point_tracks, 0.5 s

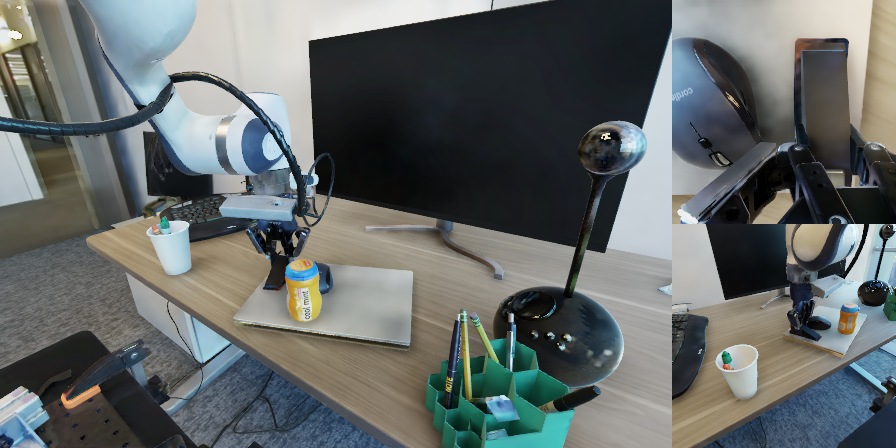R -117 89 709, 4 93 37, -97 -6 24, 31. Camera 383, -3 -93 -37
0: (276.2, 213.3, 0.664)
1: (293.2, 266.3, 0.703)
2: (271.3, 264.2, 0.715)

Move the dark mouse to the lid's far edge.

0: (276.5, 216.2, 0.666)
1: (296.1, 269.3, 0.703)
2: (268.1, 266.4, 0.719)
